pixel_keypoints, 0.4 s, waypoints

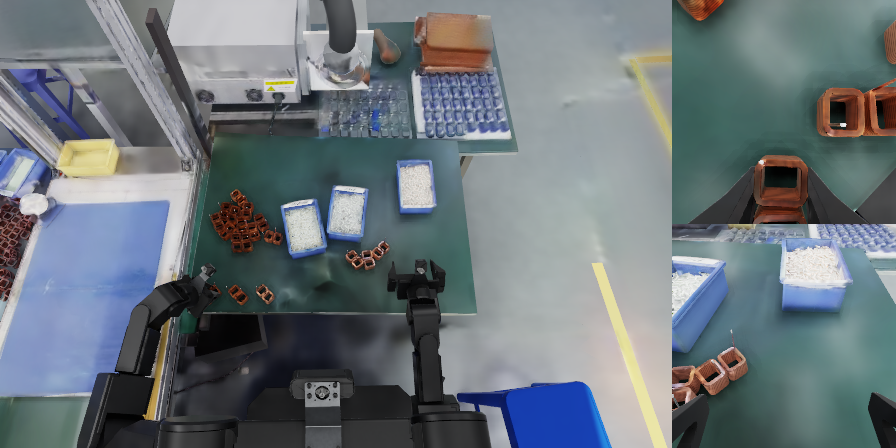R 206 110 1153, -2 -65 76, 100 -5 -1, 99. L -342 189 1192, 38 3 92, 71 63 -32, 30. Camera 1175, 0 -44 -90

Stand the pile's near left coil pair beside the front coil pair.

R582613501 L347610499385613497369588502
